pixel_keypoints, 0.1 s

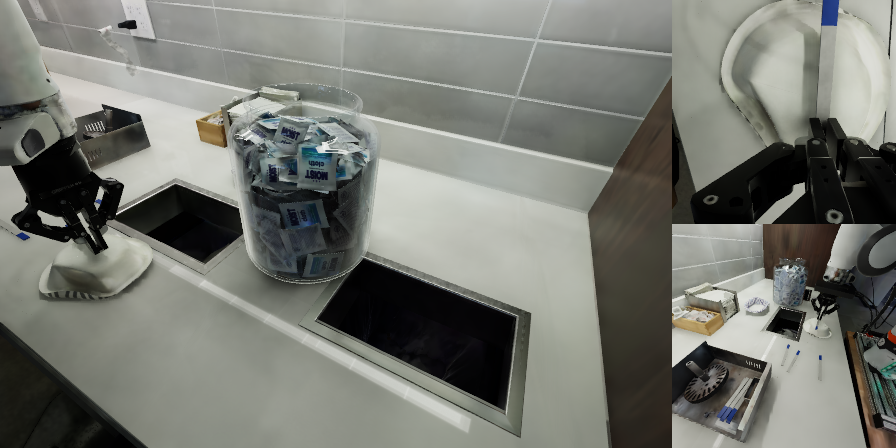R -361 29 495, -3 79 62, 57 -49 66, 9. Camera 395, 3 -79 -61

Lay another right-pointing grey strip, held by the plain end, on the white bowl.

R218430492251540500265529488
